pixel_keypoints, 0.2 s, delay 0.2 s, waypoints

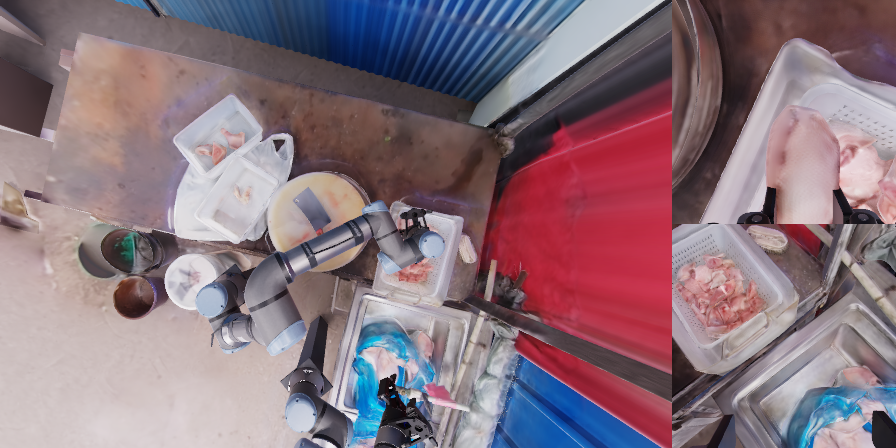R 200 483 889, 36 -26 90, 63 78 -3, 87. L 272 27 1176, -2 -11 99, 98 -18 0, 37. Camera 1364, -1 -4 -100

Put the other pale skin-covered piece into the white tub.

R560793500555719500579765500 L541478485539474486534476487
